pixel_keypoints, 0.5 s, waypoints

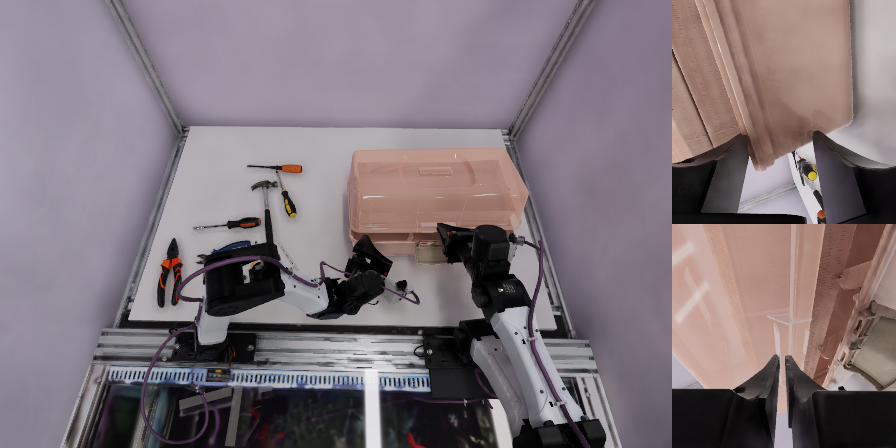R 259 9 886, -1 -51 86, 2 86 51, 6. L 75 62 968, 43 -54 72, -18 73 66, 57. Camera 944, -1 -52 -85

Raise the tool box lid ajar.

R622547499608498499607508496 L513580514530553513536521508
